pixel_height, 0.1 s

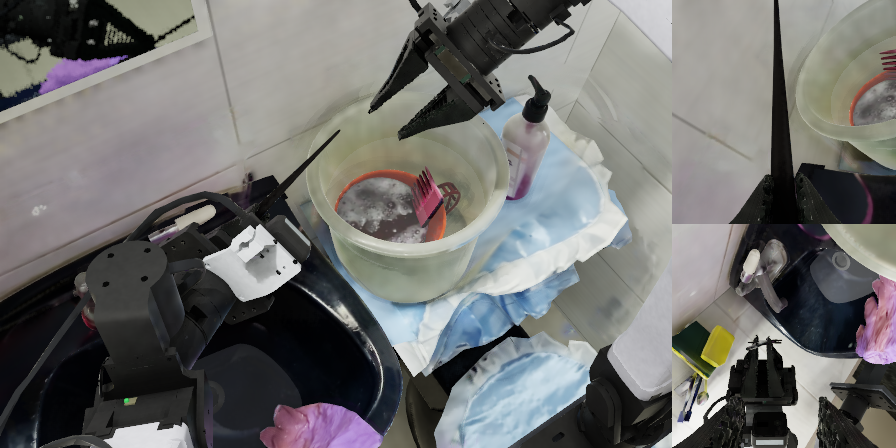R 55 471 390, -70 66 -27, 71 58 -41, 38. L -81 539 315, 36 27 89, 65 62 -45, 13. Camera 825, 0 87 50, 100 0 0

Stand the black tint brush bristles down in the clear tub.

R380114352498499502501 L254219286500500500487
